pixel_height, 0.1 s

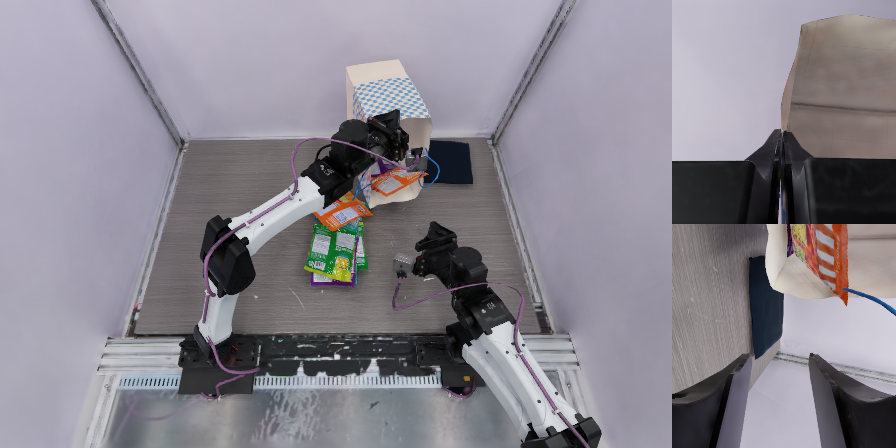R 225 781 419, -38 32 87, -1 -94 34, 44. L 129 576 617, 74 -1 67, 12 98 -13, 3. Camera 972, -2 87 50, 100 2 0

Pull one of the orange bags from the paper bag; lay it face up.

R422223210515495491501 L397116396500500500497
